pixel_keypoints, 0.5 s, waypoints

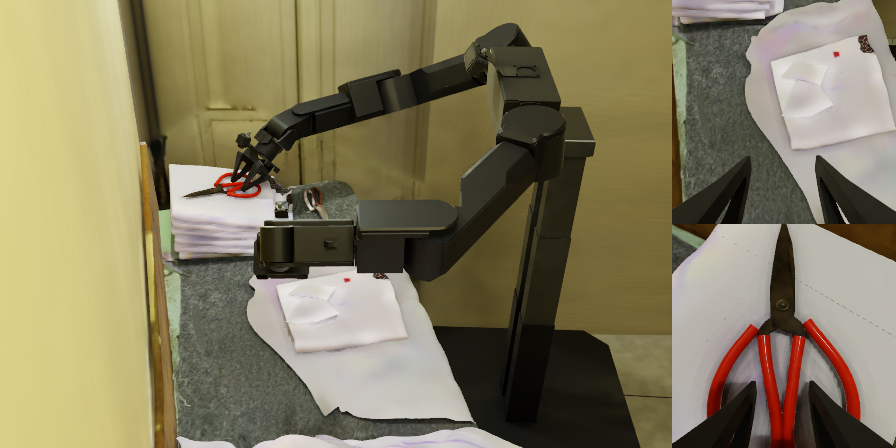R -240 -103 2122, -63 78 1, -65 -53 55, 41. L -101 90 1636, -1 33 94, 100 -1 1, 49. Base. Camera 1251, 0 -81 -58

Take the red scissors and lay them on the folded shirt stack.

R435384500413451499397431501 L445542501468570501430570501 B500500500
